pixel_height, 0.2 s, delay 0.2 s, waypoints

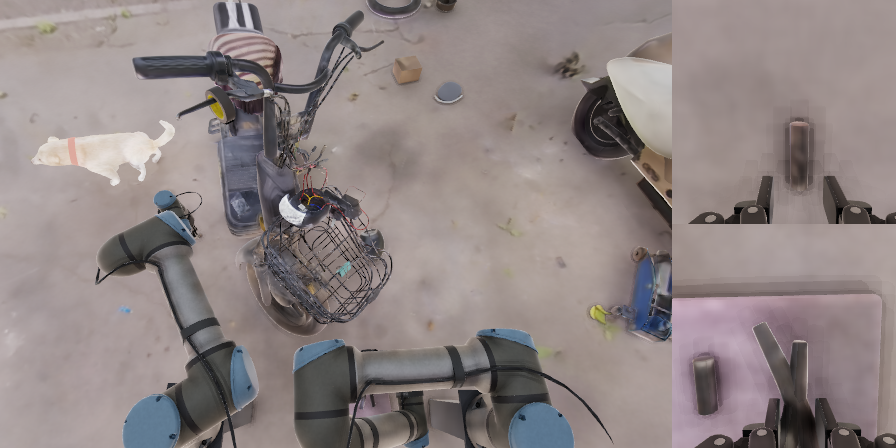R 114 1380 23, 1 100 0, 99 -1 12, 26. L -643 1421 640, 0 100 -1, -44 0 90, 37. Camera 1467, 0 90 43, 100 0 0

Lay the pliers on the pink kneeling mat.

R366388068501499501474 L196233046500498500499
